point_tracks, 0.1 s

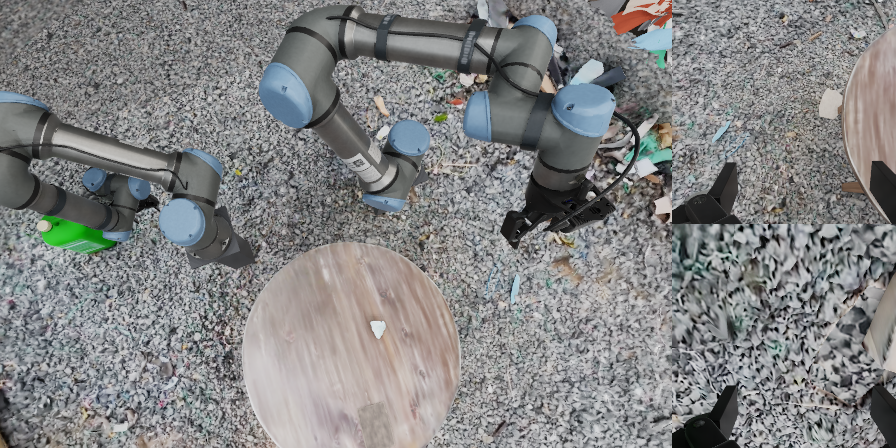R -757 -33 1461, 10 37 92, 83 -55 13, 87. L 400 28 734, 18 63 75, -93 36 -8, 88. Camera 1057, 0 -23 -97
0: (130.2, 203.1, 1.351)
1: (136.7, 223.0, 1.454)
2: (160.5, 208.6, 1.469)
10: (548.3, 197.1, 0.644)
11: (509.5, 247.6, 0.730)
12: (556.6, 228.3, 0.738)

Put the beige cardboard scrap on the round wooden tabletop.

0: (158.0, 192.3, 1.419)
1: (160.4, 210.5, 1.524)
2: (185.0, 201.5, 1.533)
